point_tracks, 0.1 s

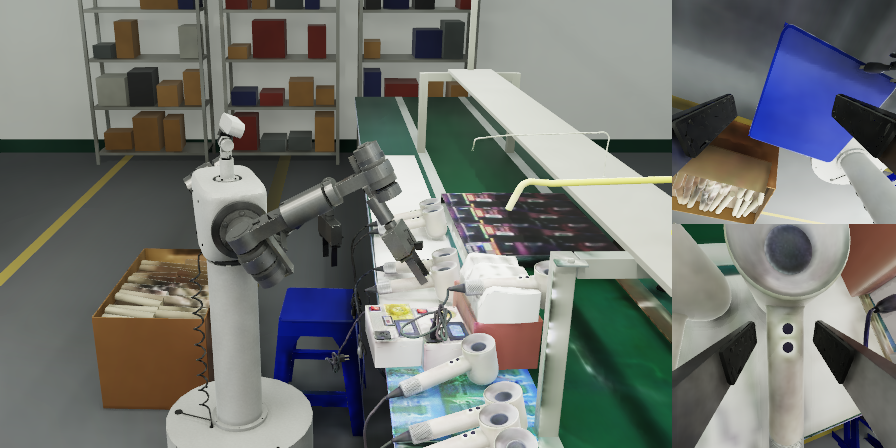R 258 155 2137, 54 84 6, -23 22 -95, 56. L -24 140 2947, 1 93 36, 34 34 -88, 94. Base. Camera 947, 0 -94 -34
0: (401.5, 242.5, 2.130)
1: (425.0, 272.9, 2.173)
2: (422.0, 280.2, 2.101)
10: (329.6, 230.9, 2.904)
11: (334.7, 263.8, 2.897)
12: (325.5, 253.2, 2.997)
base: (0.000, 0.000, 0.000)

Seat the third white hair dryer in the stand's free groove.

0: (400.2, 240.9, 2.129)
1: (423.5, 271.4, 2.172)
2: (420.5, 278.7, 2.100)
10: (329.6, 230.9, 2.904)
11: (334.7, 263.7, 2.897)
12: (325.4, 253.1, 2.997)
